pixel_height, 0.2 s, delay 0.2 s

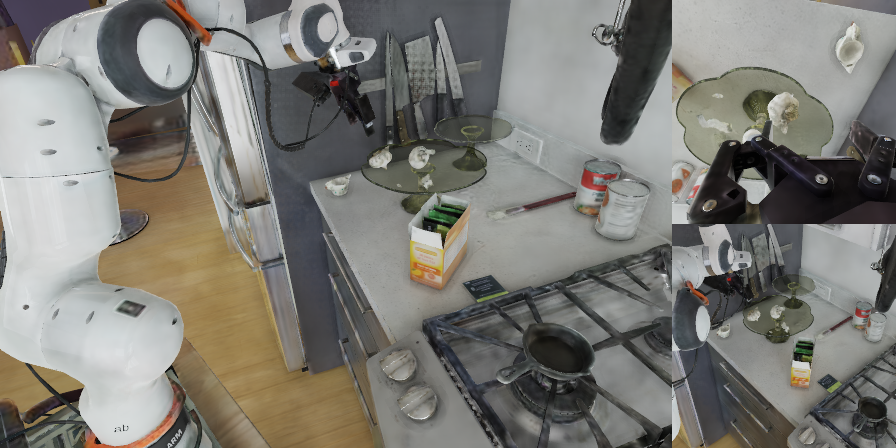R 27 365 954, 25 96 12, -41 0 91, 85. Camera 576, -6 55 83, 99 10 0

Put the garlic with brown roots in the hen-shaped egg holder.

R370128223498499502499
